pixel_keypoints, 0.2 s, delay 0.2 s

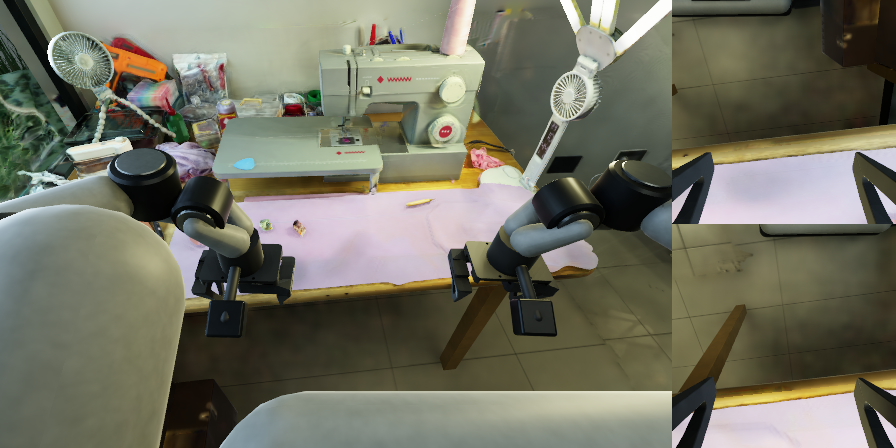R 233 112 521, -3 70 71, -100 -4 -1, 89. L -131 114 517, -4 71 71, -100 -3 -2, 89. Base. Camera 545, 0 -70 -72

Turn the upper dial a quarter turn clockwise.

B510499503
